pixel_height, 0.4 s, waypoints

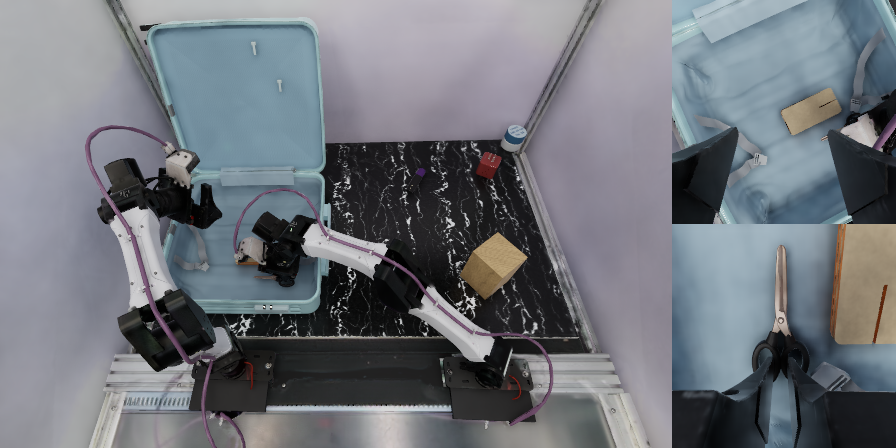R -178 924 441, -43 90 0, 4 2 100, 13. L -344 699 519, 39 61 69, 89 -6 -46, 86. Camera 958, -3 83 55, 100 4 0

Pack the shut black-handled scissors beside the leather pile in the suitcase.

R279275038502498506487 L200201268506500503501
